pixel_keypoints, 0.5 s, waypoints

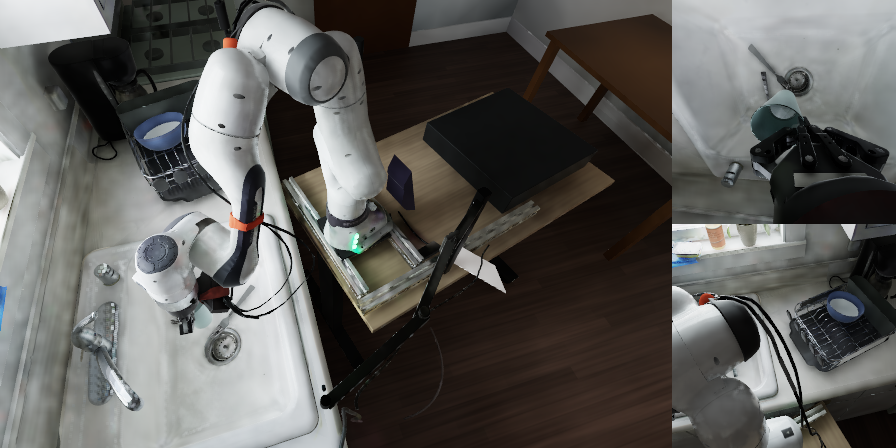R -365 234 891, -18 54 82, 27 83 -48, 5. Camera 922, 0 -57 -82

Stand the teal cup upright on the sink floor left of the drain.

R362722477369733476369744479
